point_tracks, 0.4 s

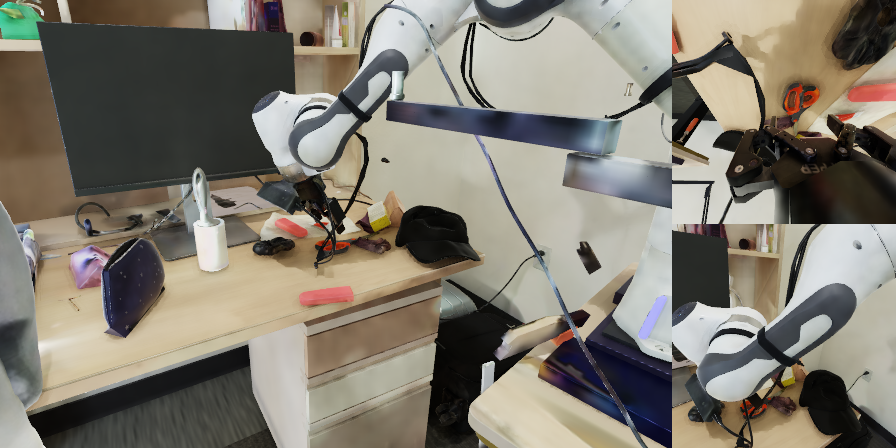R -14 6 1015, 36 72 59, -61 -30 73, 87. Camera 446, 0 -93 -37
0: (310.9, 188.6, 0.944)
1: (343.8, 233.1, 0.975)
2: (317.5, 220.1, 1.054)

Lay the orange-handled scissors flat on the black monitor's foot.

0: (305.2, 193.1, 0.948)
1: (339.0, 237.1, 0.976)
2: (315.2, 223.4, 1.059)
